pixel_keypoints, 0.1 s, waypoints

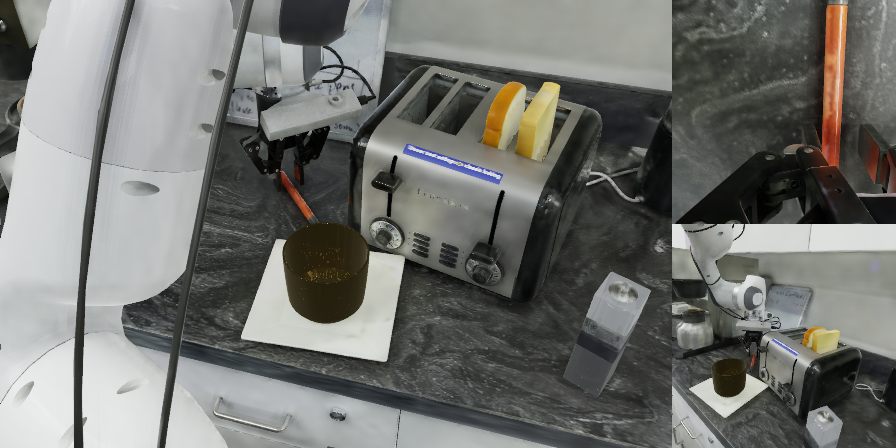R -74 -69 1077, 1 76 65, -90 30 -32, 32. Camera 700, 0 -74 -68

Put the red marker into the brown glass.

R447342504468432504438447504
